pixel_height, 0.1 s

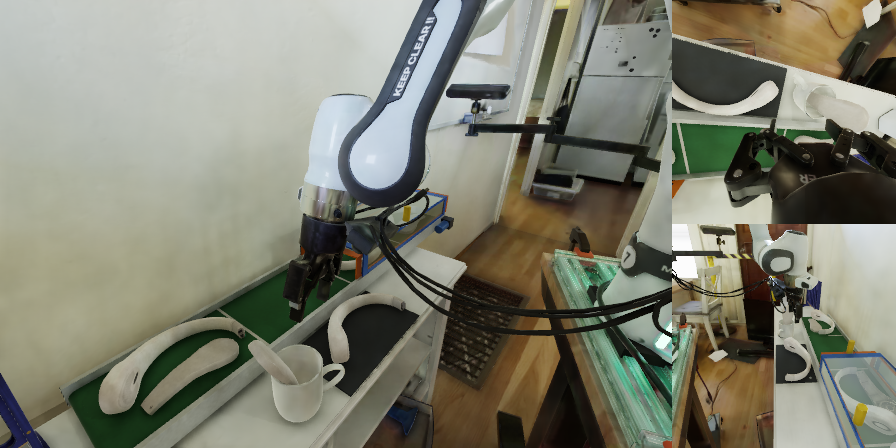R -44 365 447, -19 97 -16, -42 -23 -88, 87. Camera 514, 0 42 91, 100 0 0

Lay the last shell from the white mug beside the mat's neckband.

R306306178508445520501
